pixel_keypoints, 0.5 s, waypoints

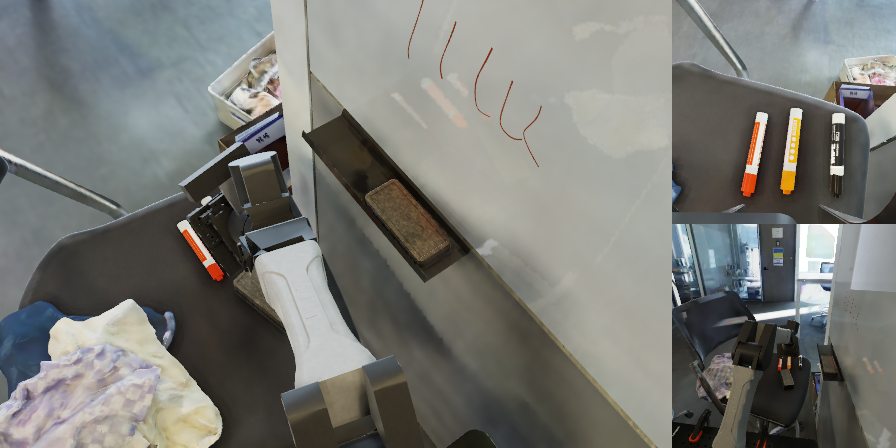R -136 23 860, -49 -13 86, 72 -61 32, 61. Camera 829, 0 -49 -87

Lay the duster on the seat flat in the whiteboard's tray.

R486611473422628469466560480
